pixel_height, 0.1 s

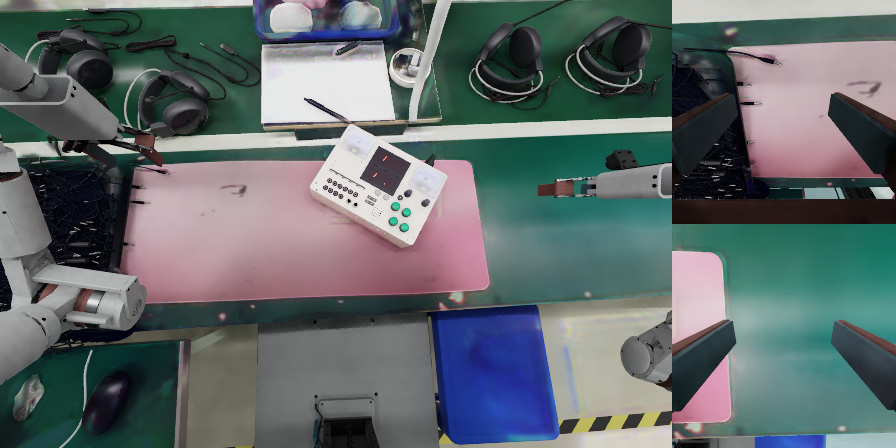R 455 490 175, -1 96 27, 100 0 4, 78. L -364 487 221, -1 100 -5, 100 1 3, 78. Camera 606, 3 98 21, 100 -3 0

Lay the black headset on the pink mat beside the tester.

R561190116 L135160118501498500500
